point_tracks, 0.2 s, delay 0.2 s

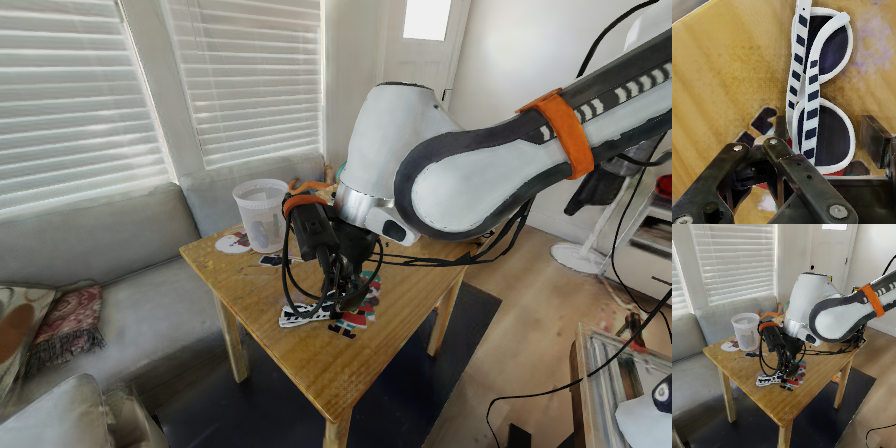R -8 135 467, -26 86 43, -28 -50 82, 58. Camera 376, 1 -85 -52
0: (351.1, 244.1, 0.415)
1: (337.7, 318.4, 0.435)
2: (326.0, 285.7, 0.499)

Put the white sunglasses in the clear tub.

0: (353.1, 245.8, 0.416)
1: (339.0, 319.8, 0.436)
2: (326.7, 286.3, 0.500)
